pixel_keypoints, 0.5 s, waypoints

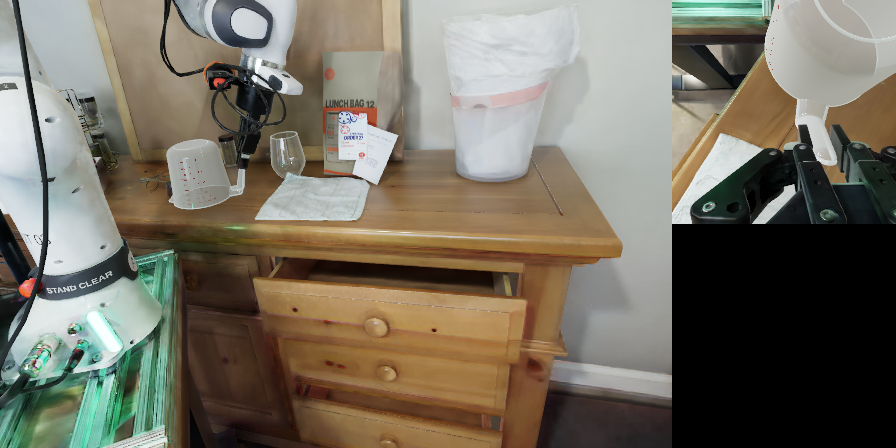R -205 -138 871, -28 87 40, -32 -47 82, 21. Camera 356, -11 -88 -46

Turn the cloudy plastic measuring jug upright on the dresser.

R397350404393432452398426432
